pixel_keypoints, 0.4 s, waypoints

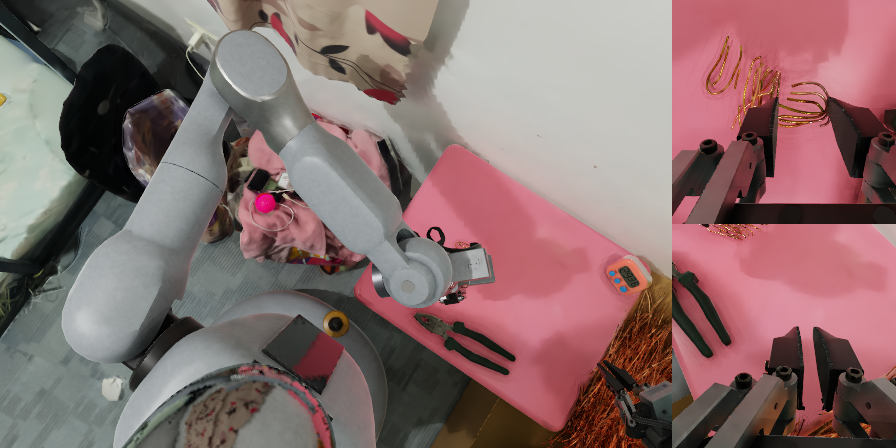R 447 238 850, -28 -51 81, 92 -39 7, 11. L 236 105 967, 44 14 89, 13 97 -22, 34. Camera 1669, 0 -17 -98

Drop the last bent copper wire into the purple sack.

R824803500757720500776706500 L555524512589533503583521500
